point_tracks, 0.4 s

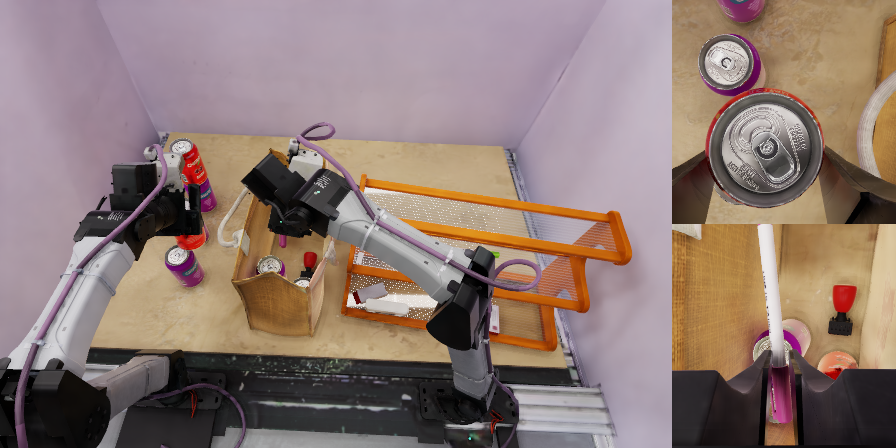R -102 -2 745, -20 -11 97, 96 19 22, 11. L -328 -8 793, -1 -20 98, 100 1 1, 68. Camera 860, 2 -55 -83
0: (290.2, 230.2, 0.628)
1: (278.1, 221.5, 0.742)
2: (293.2, 224.4, 0.749)
10: (158.1, 233.0, 0.675)
11: (204.2, 220.6, 0.793)
12: (163.4, 220.1, 0.792)

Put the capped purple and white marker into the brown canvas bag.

0: (289.6, 230.4, 0.630)
1: (279.7, 222.3, 0.744)
2: (289.4, 224.1, 0.749)
10: (155.7, 225.2, 0.663)
11: (199.2, 206.8, 0.776)
12: (166.2, 205.7, 0.776)
